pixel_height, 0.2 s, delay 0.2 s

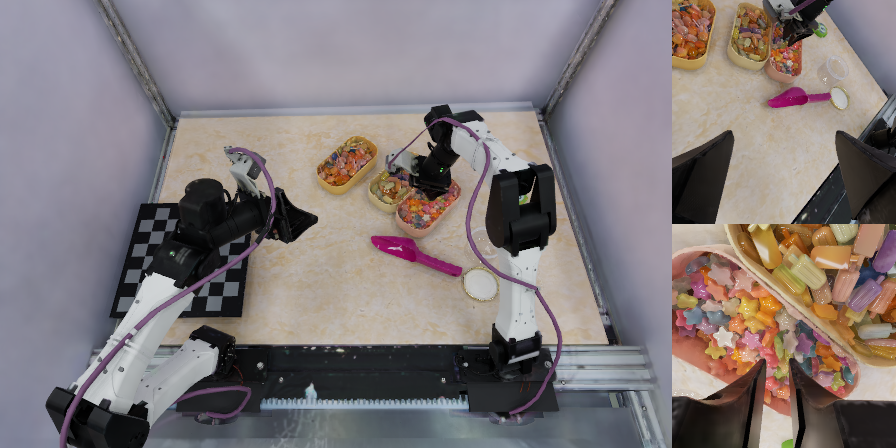R 209 890 588, -30 95 0, 5 1 100, 19. L -102 679 412, 73 29 62, 67 -47 -57, 86. Camera 953, -3 87 49, 100 4 0

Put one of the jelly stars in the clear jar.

R429195055500500500499 L296211274
